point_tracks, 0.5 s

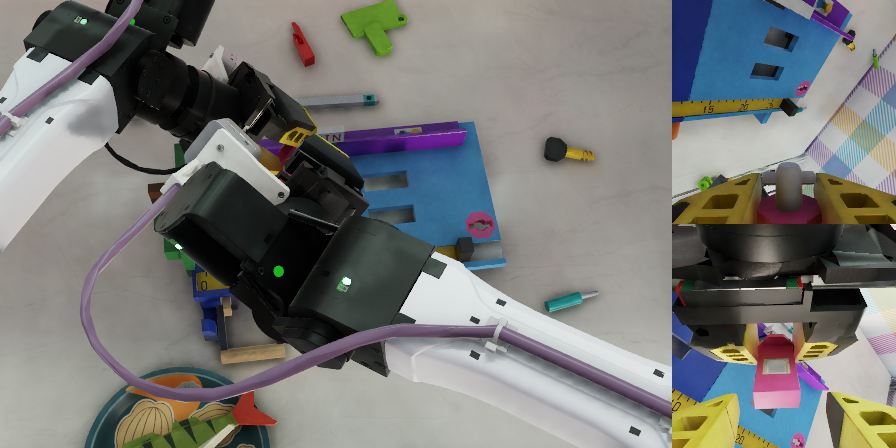R -34 -36 705, -4 -48 88, 62 -71 -35, 43. L -38 -64 766, 68 29 67, 63 -71 -32, 26. Camera 859, 4 -41 -91
0: (296.5, 253.3, 0.600)
1: (273.8, 208.1, 0.716)
2: (318.9, 153.8, 0.694)
10: (189.9, 103.5, 0.685)
11: (309.7, 135.7, 0.759)
12: (278.9, 172.9, 0.774)

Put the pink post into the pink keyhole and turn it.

0: (295.4, 238.9, 0.616)
1: (271.9, 199.6, 0.733)
2: (316.7, 145.5, 0.712)
10: (189.9, 103.5, 0.685)
11: (300.8, 146.4, 0.763)
12: (287.5, 162.5, 0.769)
